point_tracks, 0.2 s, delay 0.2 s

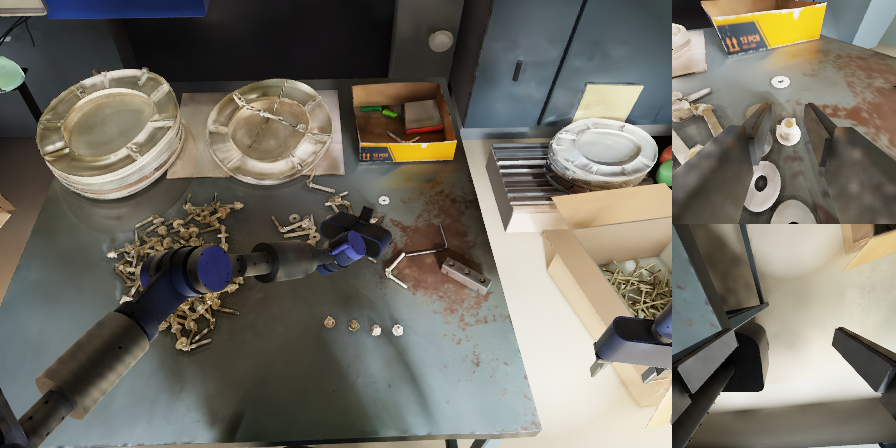R 549 288 1015, -1 63 78, 99 10 -8, 90. L 102 -16 1384, 41 -31 86, 88 37 -29, 30. Camera 1086, 0 -63 -77
0: (649.9, 345.5, 0.922)
1: (591.3, 369.9, 1.020)
2: (650.1, 377.1, 1.011)
10: (357.5, 232.7, 1.281)
11: (383.3, 221.3, 1.377)
12: (366.2, 214.5, 1.391)

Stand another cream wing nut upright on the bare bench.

0: (649.8, 345.6, 0.922)
1: (591.3, 370.0, 1.019)
2: (650.0, 377.2, 1.011)
10: (357.6, 232.2, 1.281)
11: (381.4, 219.8, 1.378)
12: (368.6, 214.7, 1.389)
